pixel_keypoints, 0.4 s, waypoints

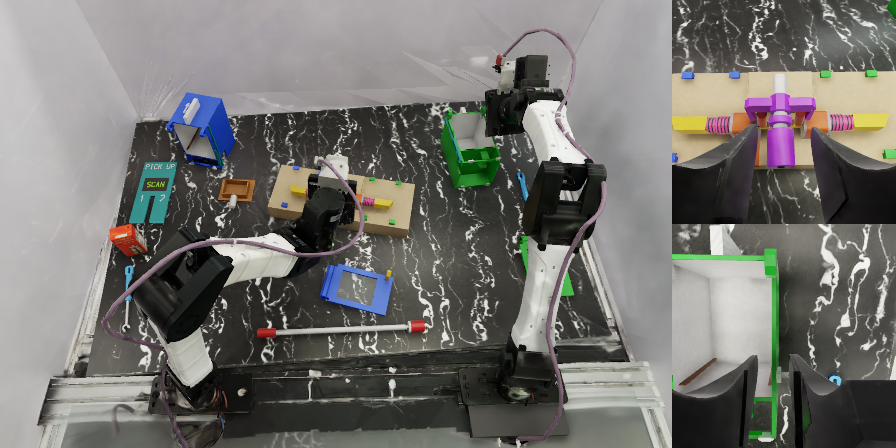R 382 -228 1109, -5 -15 99, 99 -12 3, 27. L 4 -68 1008, 20 -67 71, 98 15 -14, 42. Camera 967, -3 -51 -86

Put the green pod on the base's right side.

R673362531645368528660366528 L484519469512468475481460475
